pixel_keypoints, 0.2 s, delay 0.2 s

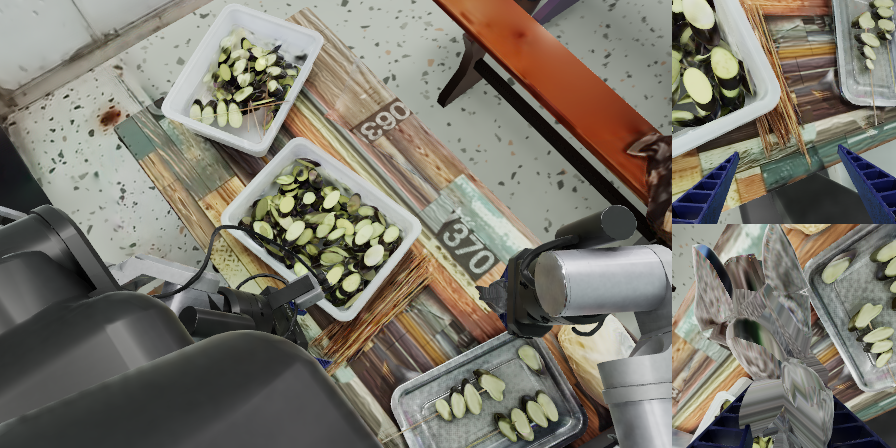R 264 118 752, 4 21 98, -10 97 -21, 46. L -36 192 811, 59 26 76, 44 69 -58, 102. Camera 930, 0 -34 -94

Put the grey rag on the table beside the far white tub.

R693603500666583499665639501 L419649468488714456470608458
